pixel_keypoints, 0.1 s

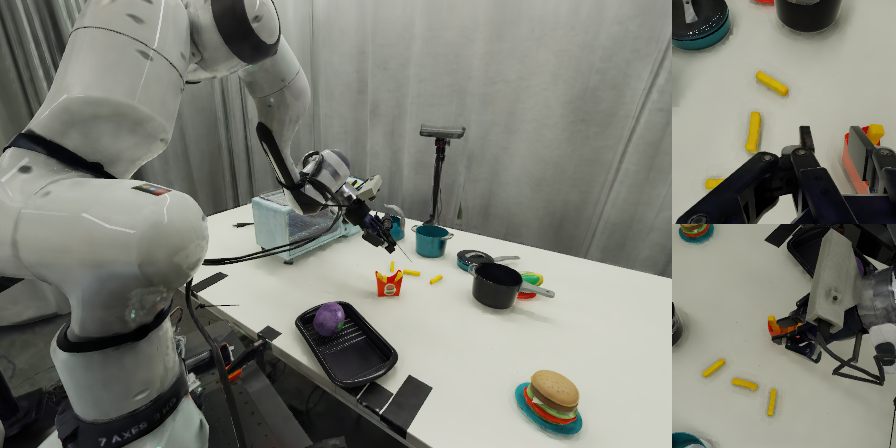R 157 64 880, 72 69 7, -28 38 -88, 31. Camera 513, -1 -93 -37

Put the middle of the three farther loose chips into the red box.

R531495552559531552556544546
